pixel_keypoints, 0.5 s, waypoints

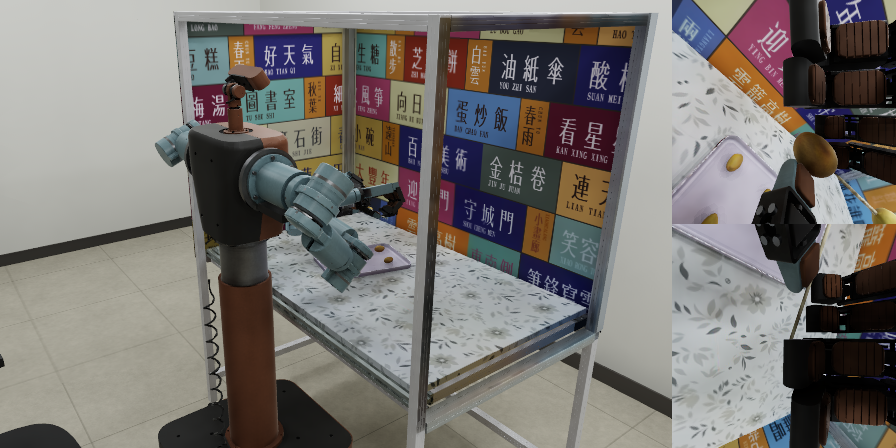R 160 -19 1903, 20 95 23, -97 23 -9, 4, tips -67 -82 97, -68 -96 101, -43 -100 95, -14 -81 62, 5 -92 52. L 95 -58 2102, 67 61 43, 74 -60 -31, 18, tips -69 83 98, -72 114 108, -46 117 104, -12 83 62, 8 92 53. Camera 851, 0 -94 -34

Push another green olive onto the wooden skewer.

R542437500552491500547492500t501500500i500501500m500500500r500500500l500500500 L504444498529472499524479497t500500500i500500500m500500500l500500500
